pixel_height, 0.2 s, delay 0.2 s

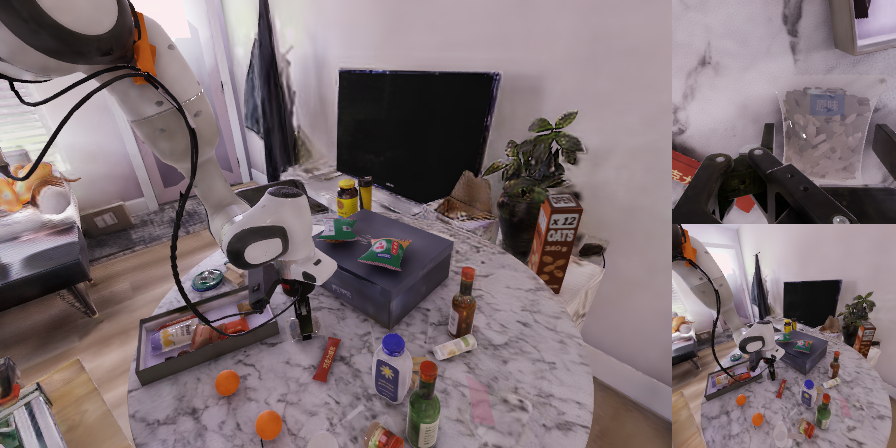R -110 574 572, 0 100 0, -22 0 97, 74. Camera 588, -3 47 88, 100 6 0

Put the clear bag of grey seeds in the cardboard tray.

R305326013500500500457
